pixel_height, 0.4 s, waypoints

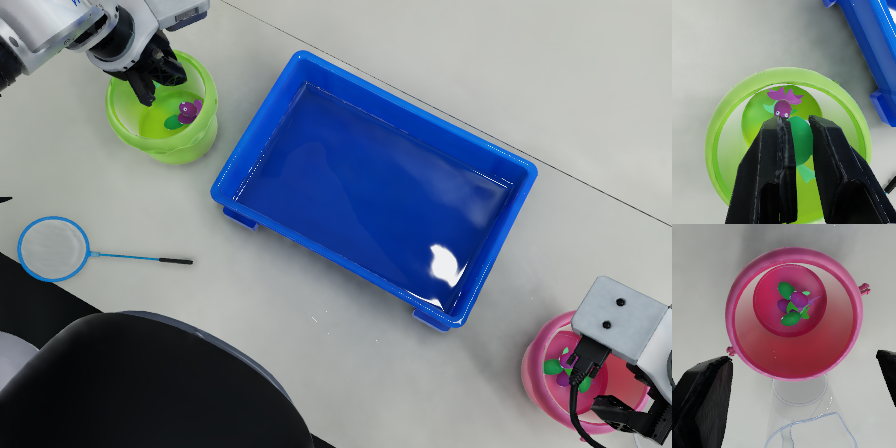R 249 581 20, -10 99 6, 58 1 82, 79. L -166 619 319, 32 94 14, 51 -4 -86, 13. Camera 744, 0 97 24, 100 0 0

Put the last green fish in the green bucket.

R624366163500500500501 L186090079500501500495
